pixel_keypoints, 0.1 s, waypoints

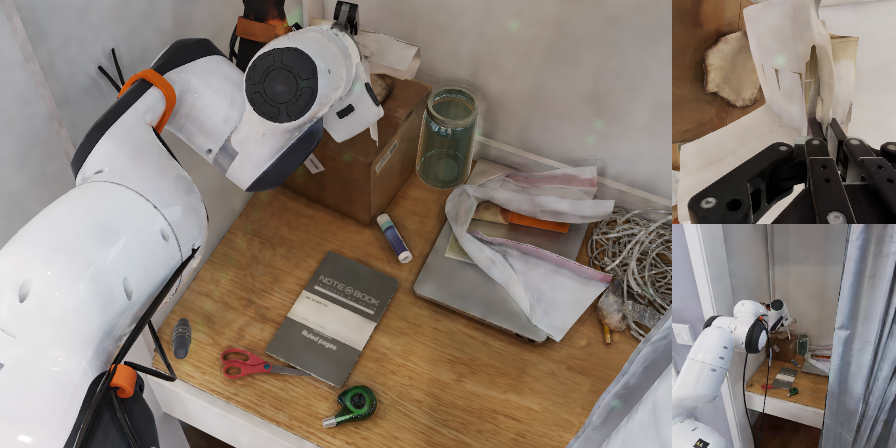R 18 -237 1000, 20 -32 93, 18 -92 -35, 9. Camera 1023, 0 -59 -80

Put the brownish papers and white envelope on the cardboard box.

R510244537529229527532208528
